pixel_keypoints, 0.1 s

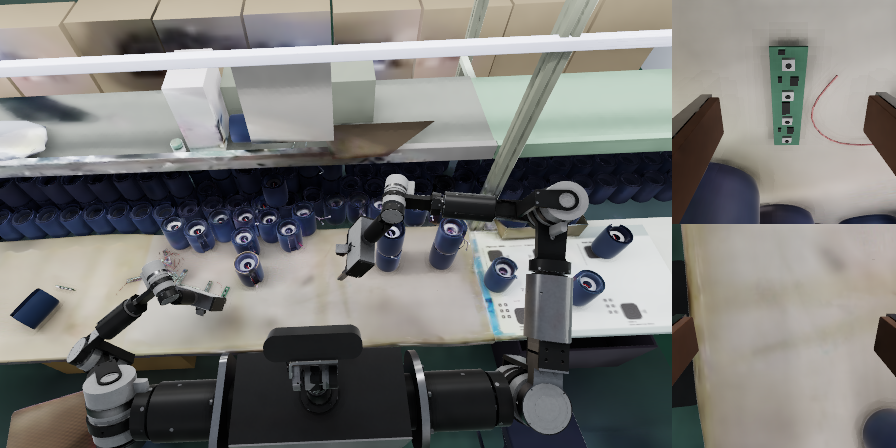R 18 121 1140, -39 50 77, 7 -82 56, 72. L -414 258 1347, 14 20 97, -95 -24 19, 54. Camera 1288, -3 -57 -82

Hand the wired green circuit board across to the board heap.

R524534500505585498507539502 L360597470364599473388611469
